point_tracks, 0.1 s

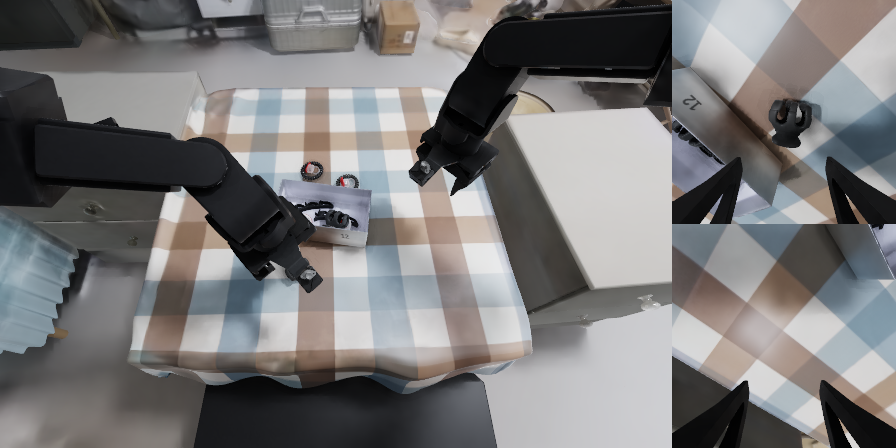R 189 -78 534, 0 51 86, -66 -65 39, 55. L -83 45 496, 13 37 92, -73 66 -16, 65. Base. Camera 545, 0 -49 -87
0: (467.2, 127.2, 0.431)
1: (459.1, 193.0, 0.520)
2: (425.6, 168.2, 0.549)
10: (259.4, 224.0, 0.386)
11: (266.5, 268.5, 0.489)
12: (305.1, 233.8, 0.503)
base: (0.000, 0.000, 0.000)

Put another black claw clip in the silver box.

0: (469.3, 127.2, 0.431)
1: (461.0, 193.4, 0.519)
2: (427.0, 168.0, 0.549)
10: (262.2, 227.0, 0.388)
11: (268.6, 270.9, 0.491)
12: (308.1, 235.8, 0.505)
base: (0.000, 0.000, -0.001)
